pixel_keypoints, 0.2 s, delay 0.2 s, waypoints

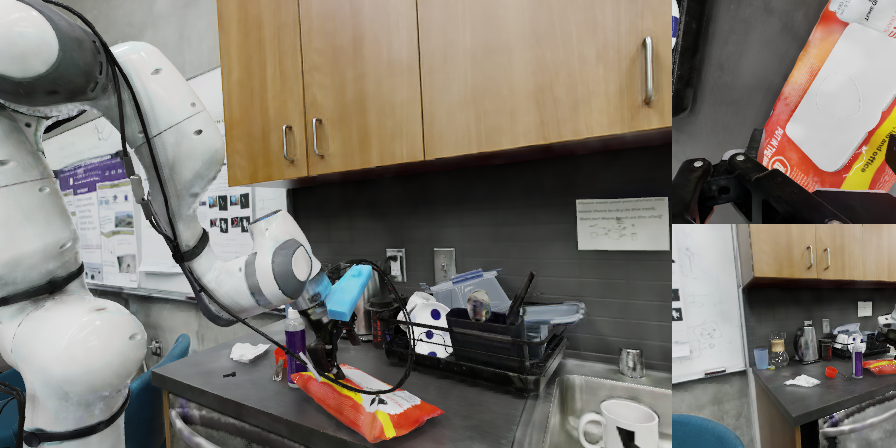R 28 276 748, 45 85 29, -38 47 -80, 85. Camera 387, -6 -100 -2

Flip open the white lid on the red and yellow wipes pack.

R492646511527687508508747510
